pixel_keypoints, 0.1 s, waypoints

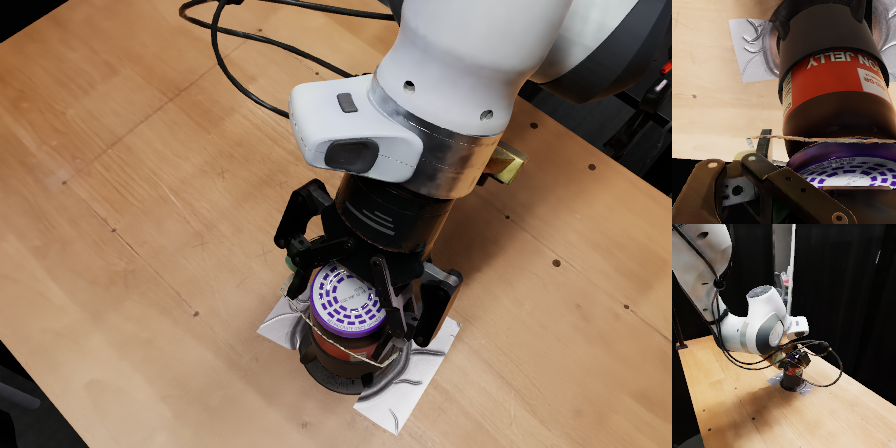R 0 82 521, -30 75 59, 80 54 -27, 83. Camera 597, 0 -46 -89

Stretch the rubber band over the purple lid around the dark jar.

R588442549482563524574664525
